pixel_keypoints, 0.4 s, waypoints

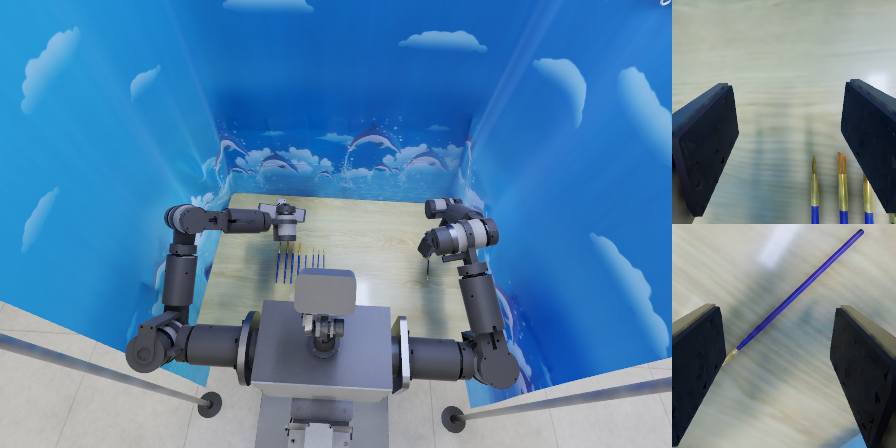R 361 108 1340, -2 53 85, 82 -48 32, 45. L -214 -32 1331, -23 3 97, 97 13 22, 46. Camera 1273, 2 -52 -85

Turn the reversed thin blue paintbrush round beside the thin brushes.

R600535545587562543596551540 L446484500451489499436486501
